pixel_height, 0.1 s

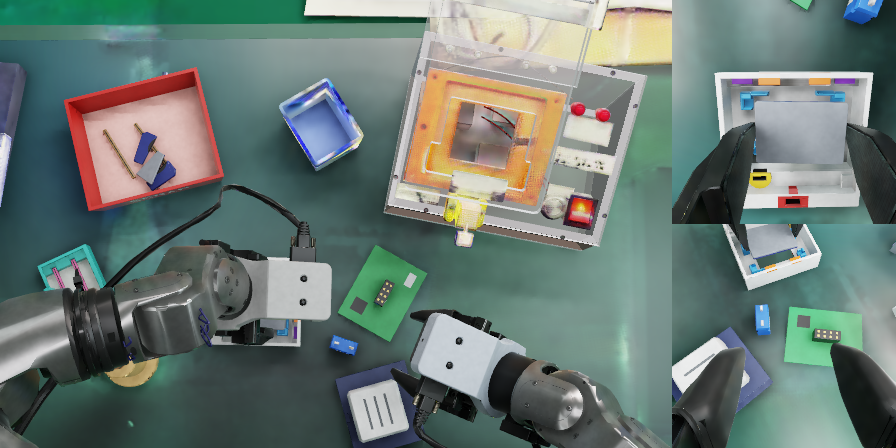R 77 768 6, -69 67 28, 39 1 92, 48. L -56 823 47, 27 96 -4, -3 -3 -100, 50. Camera 859, 1 99 15, 100 -1 0

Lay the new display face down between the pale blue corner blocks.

R410346092500500500499 L266298036503500501497
